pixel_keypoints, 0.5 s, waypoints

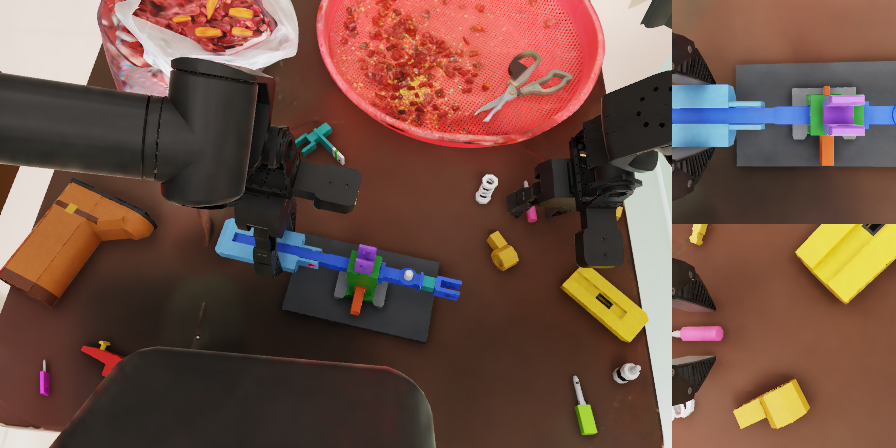R 320 -25 908, 1 21 98, -100 1 1, 43. L -82 36 808, 1 45 89, -24 87 -43, 56. Camera 819, 0 -45 -89

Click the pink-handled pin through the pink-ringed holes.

R724447498702476499689476498 L434479500437568503450508497
